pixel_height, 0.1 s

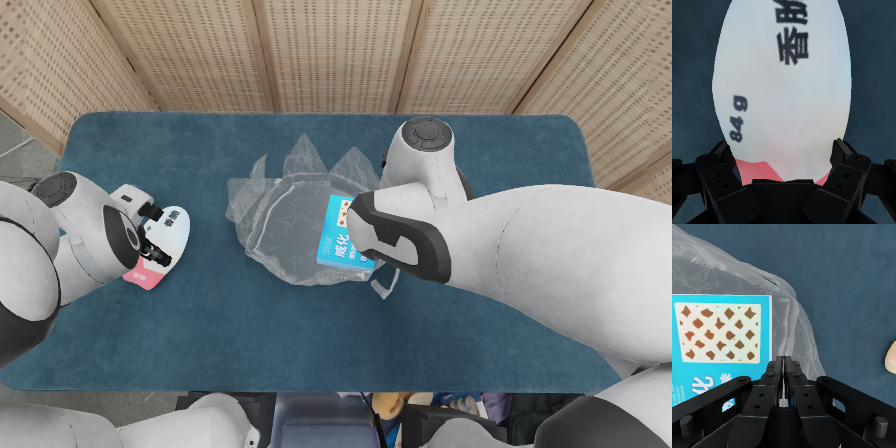R 127 760 301, 0 100 0, 98 0 -18, 2. L -415 833 249, 0 100 0, 89 0 -46, 77. Camera 861, 1 93 36, 100 -1 0

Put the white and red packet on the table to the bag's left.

R390222098500500500499 L152254027500500500501
